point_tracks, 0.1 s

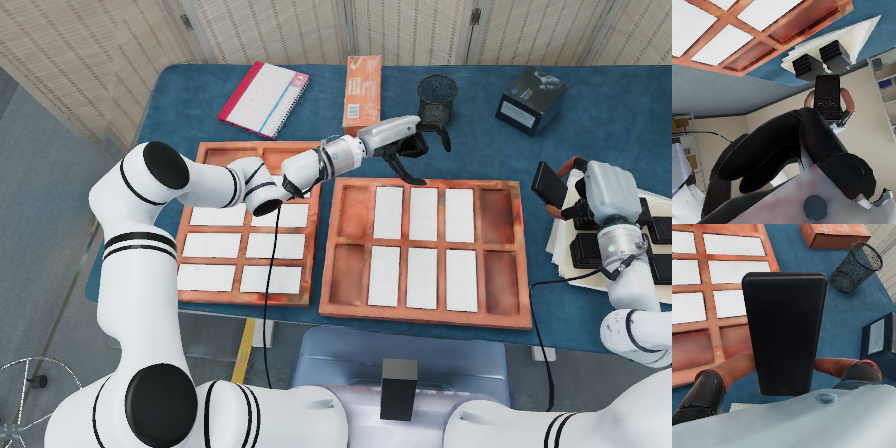R 404 -58 800, -47 -8 88, 34 -94 9, 54, tips -6 85 130, -14 134 147, -18 83 83, -33 84 73, -48 86 62. L 173 -105 774, 81 59 6, 58 -81 4, 65, tips 12 82 131, 27 137 147, 33 80 94, 46 78 77, 62 74 66. Camera 889, -12 -44 -89
0: (625.9, 193.5, 0.695)
1: (551.1, 211.2, 0.797)
2: (562.9, 173.3, 0.804)
3: (-0.006, 0.085, 0.130)
4: (-0.014, 0.134, 0.147)
5: (-0.018, 0.083, 0.083)
6: (-0.033, 0.084, 0.073)
7: (-0.048, 0.086, 0.062)
10: (379.1, 123.8, 0.766)
11: (447.4, 145.0, 0.776)
12: (419.6, 184.0, 0.772)
13: (0.012, 0.082, 0.131)
14: (0.027, 0.137, 0.147)
15: (0.033, 0.080, 0.094)
16: (0.046, 0.078, 0.077)
17: (0.062, 0.074, 0.066)

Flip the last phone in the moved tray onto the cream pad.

0: (637.3, 185.9, 0.692)
1: (568.9, 206.3, 0.800)
2: (574.8, 179.2, 0.807)
10: (378.0, 123.4, 0.767)
11: (447.4, 142.9, 0.777)
12: (417.5, 185.1, 0.773)
13: (0.012, 0.083, 0.131)
